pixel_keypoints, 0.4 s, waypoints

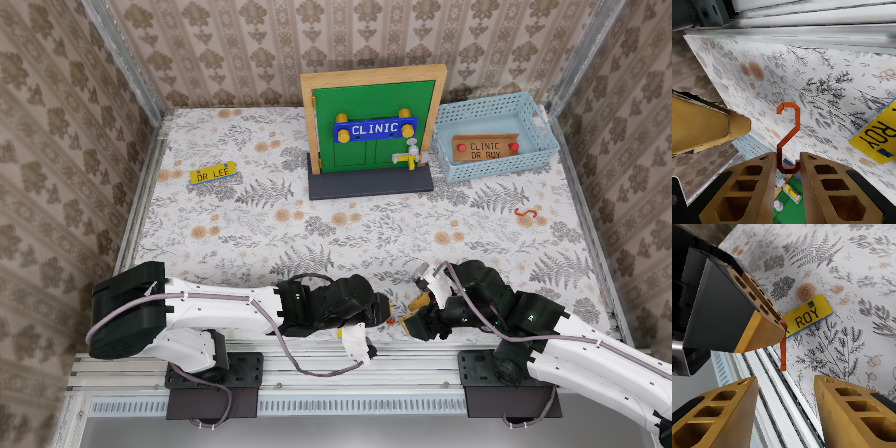R 147 181 861, -75 18 64, 51 -45 73, 41. L 90 169 877, 67 8 74, -73 21 65, 17. Camera 950, -3 -49 -87

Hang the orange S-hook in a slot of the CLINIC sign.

R627631506565653504579623509 L506629496541624490549623503
